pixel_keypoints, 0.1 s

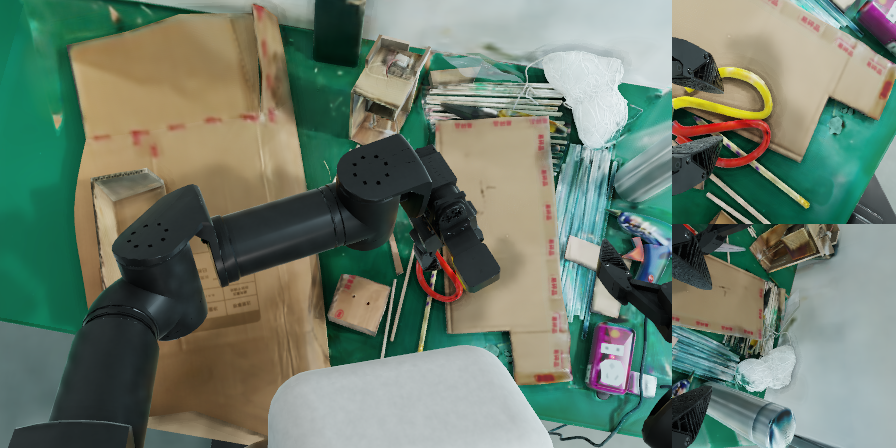R 386 8 926, -17 -64 75, 98 -18 7, 92. L 179 51 1114, 24 42 88, -88 47 2, 43. Camera 1146, 0 -21 -98

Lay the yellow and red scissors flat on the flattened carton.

L607505504595567504634538504
